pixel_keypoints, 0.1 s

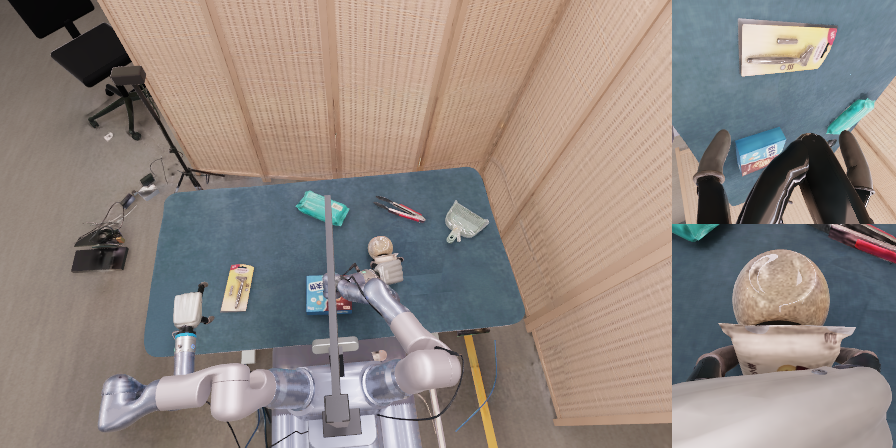R 185 144 1444, -11 -33 94, 98 -17 6, 77, tips -9 77 134, -20 143 144, -23 82 89, -39 73 79, -55 74 71. L -422 257 1257, 50 -7 86, -20 -98 4, 96, tips 29 66 138, 42 150 141, 34 79 81, 48 76 68, 58 79 49. Camera 1403, -2 -48 -88

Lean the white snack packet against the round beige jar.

R556578500533561500563552501t500496503i500505499
